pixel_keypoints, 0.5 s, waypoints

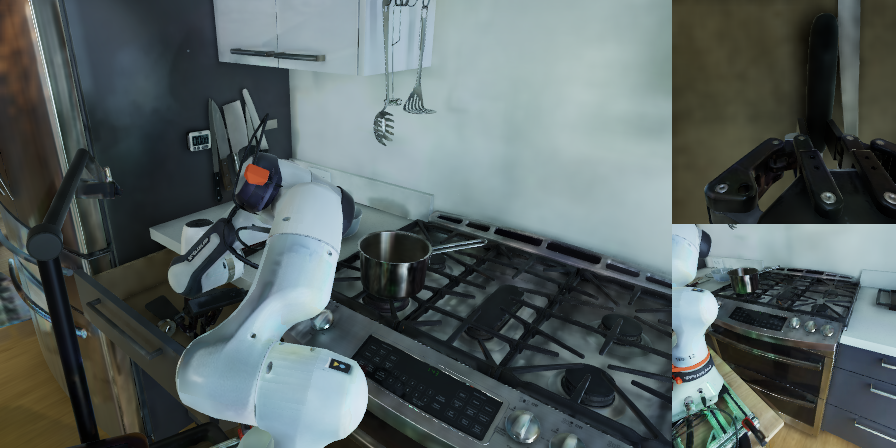R -376 306 1291, -13 90 41, -77 17 -61, 22. Camera 645, 0 -91 -41

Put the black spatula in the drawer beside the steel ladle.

R362609509366660507359663518
